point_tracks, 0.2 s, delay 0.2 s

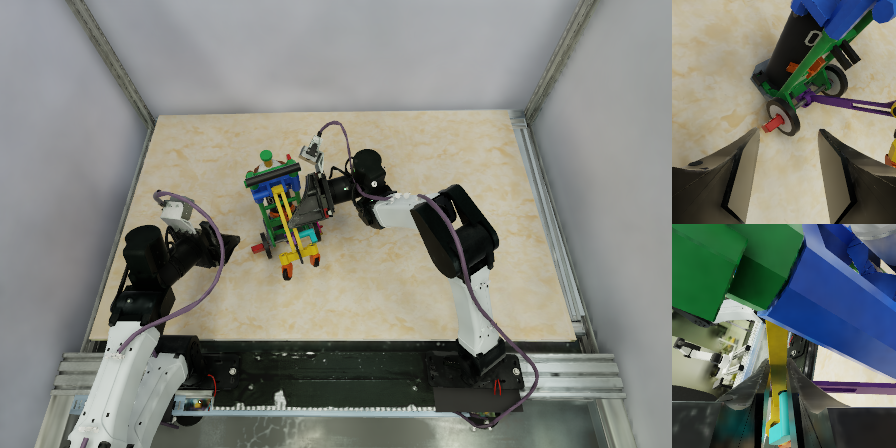R -94 -7 872, -95 27 -17, -19 -3 98, 12. L -238 27 883, 44 -57 69, 87 9 -48, 49. Camera 946, -4 -49 -87
0: (344.9, 205.5, 0.893)
1: (292.5, 220.7, 0.857)
2: (291.3, 220.4, 0.888)
10: (187.2, 272.8, 0.800)
11: (237.8, 238.0, 0.866)
12: (213.8, 234.6, 0.899)

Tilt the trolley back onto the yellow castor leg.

0: (344.9, 205.5, 0.893)
1: (292.3, 220.6, 0.862)
2: (291.5, 220.4, 0.882)
10: (161.0, 240.1, 0.805)
11: (222.1, 218.1, 0.852)
12: (204.1, 206.6, 0.892)
